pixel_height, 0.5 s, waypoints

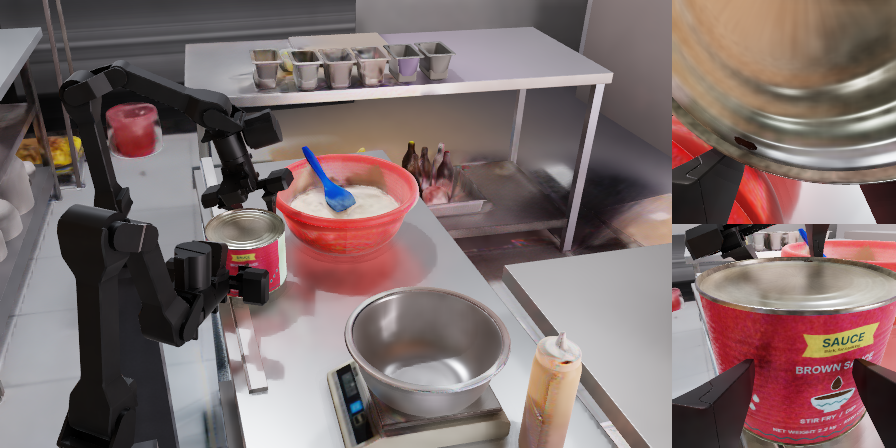R -195 696 1046, 21 19 96, 98 0 -21, 55. L -157 691 1211, 30 95 -11, -94 32 15, 56. Camera 802, 0 50 87, 100 0 0

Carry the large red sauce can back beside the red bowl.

R228253118504499499499 L252215113497502500499
